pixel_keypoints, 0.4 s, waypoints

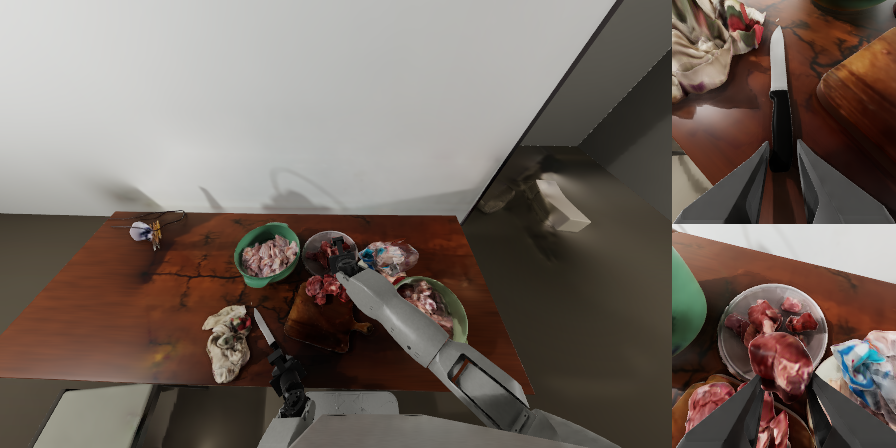R 15 147 911, -14 -6 99, 97 -22 12, 45. L -190 497 767, -42 -2 90, 80 -47 37, 33. Base. Camera 922, -1 -63 -77

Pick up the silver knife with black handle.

R508548578499548569510545568 L454740500451700496442711503 B500500500
